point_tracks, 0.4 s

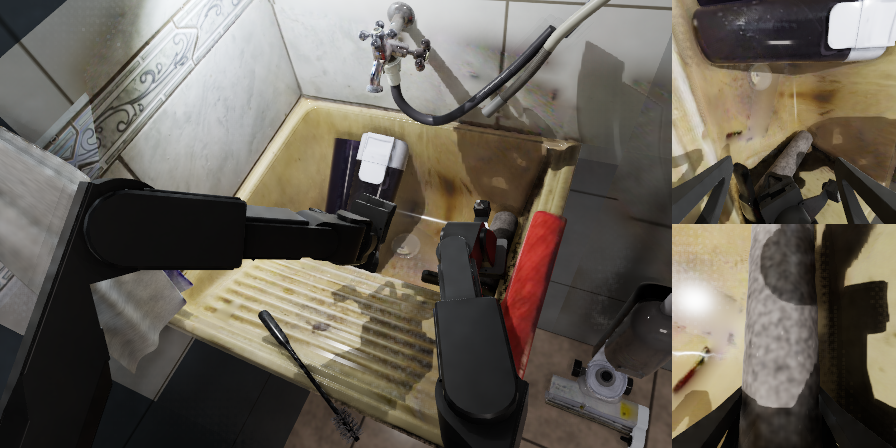R 297 90 929, 47 38 80, 86 2 -52, 47. L 79 13 870, 41 -5 91, 28 -94 -18, 79. Camera 986, -21 -56 -80
0: (472.4, 249.0, 0.834)
1: (470.0, 268.4, 0.947)
2: (505.0, 270.8, 0.912)
10: (354.9, 236.0, 0.761)
11: (387.1, 205.5, 0.861)
12: (371.2, 255.9, 0.879)

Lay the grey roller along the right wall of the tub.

0: (476.6, 253.5, 0.846)
1: (486.2, 273.2, 0.946)
2: (497.6, 274.5, 0.934)
10: (354.8, 236.0, 0.761)
11: (387.2, 205.3, 0.861)
12: (371.1, 256.3, 0.879)
